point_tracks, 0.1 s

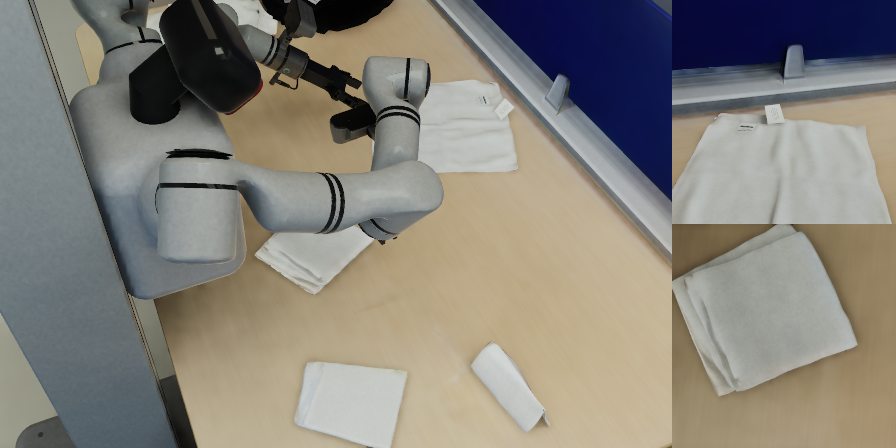R 87 16 1261, -1 67 74, 86 -37 35, 19. L 42 -267 1513, 82 30 48, 14 72 -68, 64. Camera 1082, 0 -67 -74
0: (391.7, 182.6, 1.173)
1: (377.5, 237.5, 1.254)
2: (396.8, 228.8, 1.268)
10: (307.0, 69.2, 1.455)
11: (359.8, 105.6, 1.485)
12: (353.3, 80.8, 1.542)

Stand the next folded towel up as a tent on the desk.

0: (383.3, 175.9, 1.183)
1: (369.7, 231.0, 1.264)
2: (389.0, 222.2, 1.278)
